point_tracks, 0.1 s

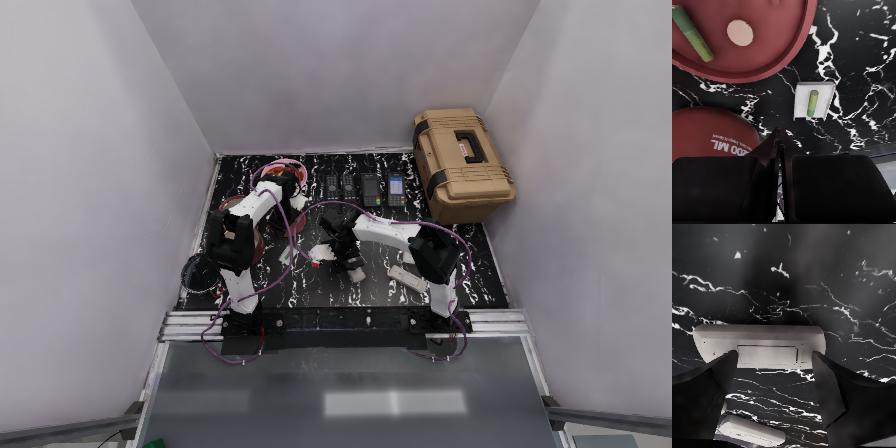R 42 126 988, -17 60 78, -45 -75 48, 72. L -196 41 998, -2 53 84, 86 44 -26, 0. Camera 952, 0 -50 -86
0: (355.4, 240.6, 0.895)
1: (353.9, 270.3, 0.966)
2: (341.8, 249.1, 1.010)
10: (275.9, 216.9, 0.896)
11: (283.7, 236.8, 0.995)
12: (279.2, 234.2, 1.000)

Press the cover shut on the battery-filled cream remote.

0: (356.0, 240.7, 0.891)
1: (354.6, 270.3, 0.963)
2: (342.5, 249.0, 1.007)
